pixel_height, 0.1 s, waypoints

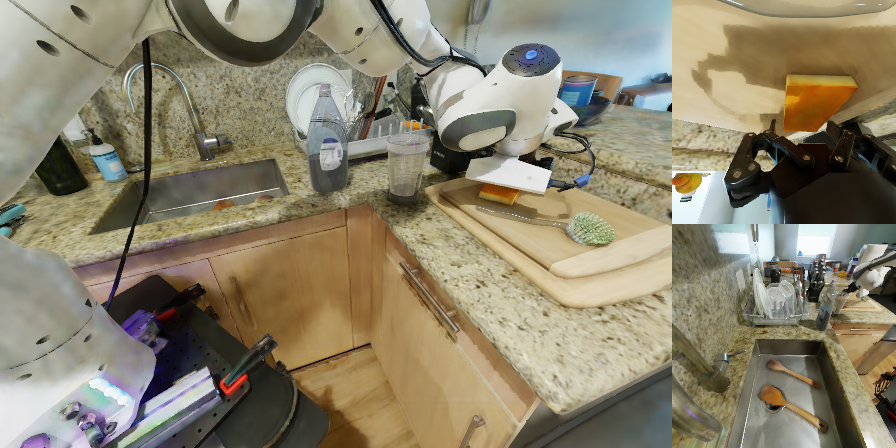R 399 310 615, 37 79 48, -78 -2 63, 89. Camera 516, -4 55 84, 100 7 0

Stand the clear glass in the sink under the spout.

R510182206500500498500
